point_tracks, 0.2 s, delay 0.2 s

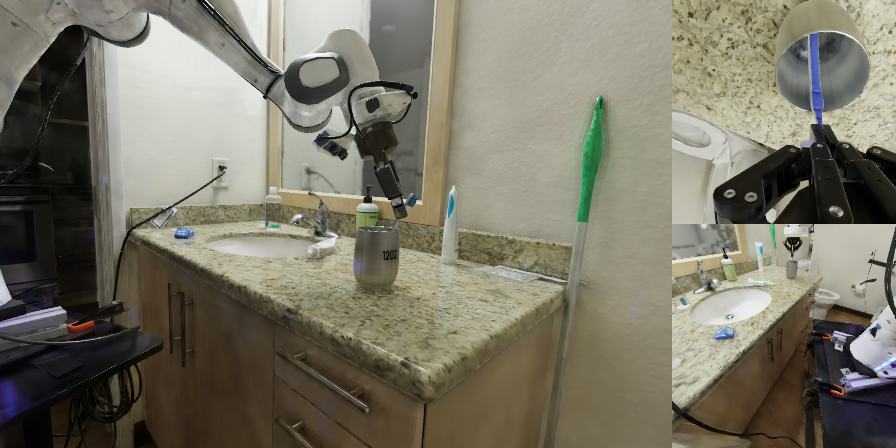R 119 -22 653, 32 95 -2, 28 -7 96, 5. Camera 203, 3 -99 -13
0: (379.6, 150.9, 0.656)
1: (399.6, 212.3, 0.640)
2: (401.0, 211.8, 0.665)

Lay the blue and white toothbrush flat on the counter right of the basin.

0: (379.7, 98.7, 0.644)
1: (399.9, 160.3, 0.631)
2: (401.2, 161.4, 0.650)
